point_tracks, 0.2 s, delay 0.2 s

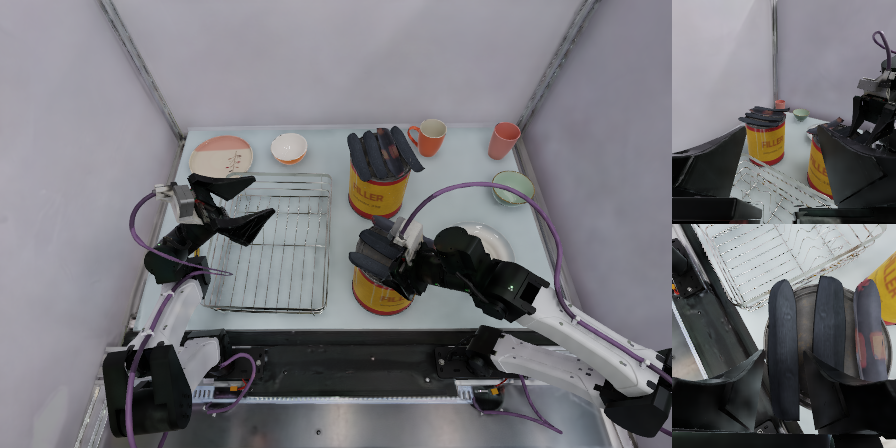R 116 99 785, -73 -8 68, 50 -74 45, 47. L -154 -55 724, 78 -61 -13, 50 73 -47, 86. Camera 953, -2 -52 -86
0: (444.4, 282.0, 0.704)
1: (384.4, 284.2, 0.770)
2: (398.2, 258.7, 0.800)
10: (211.1, 233.4, 0.740)
11: (267.8, 215.3, 0.699)
12: (245.9, 177.1, 0.749)

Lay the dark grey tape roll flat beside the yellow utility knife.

0: (462.9, 262.6, 0.656)
1: (398.2, 266.2, 0.726)
2: (412.9, 240.9, 0.755)
10: (211.1, 233.4, 0.740)
11: (267.8, 215.4, 0.699)
12: (245.8, 176.9, 0.749)
